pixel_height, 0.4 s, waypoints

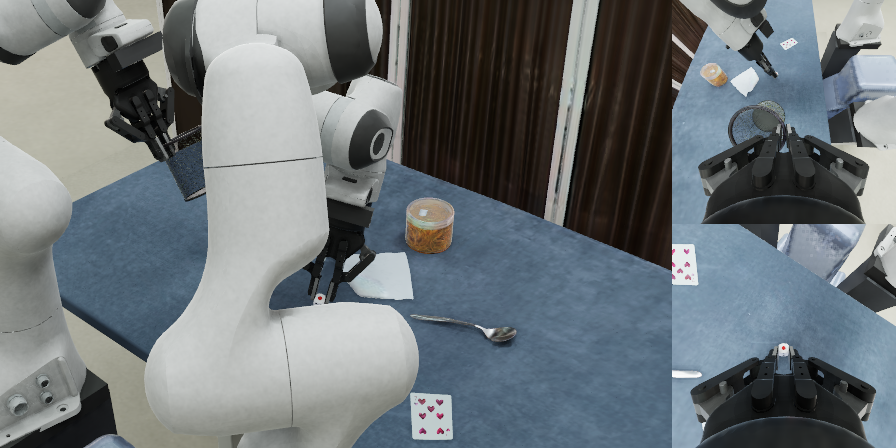R -20 927 1168, -25 90 -34, -96 -19 21, 15. L -269 751 1299, 44 84 -32, -62 3 -78, 7. Camera 982, 0 57 82, 100 0 0

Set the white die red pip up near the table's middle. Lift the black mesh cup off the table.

R299294049469516496485 L152127253494499491493
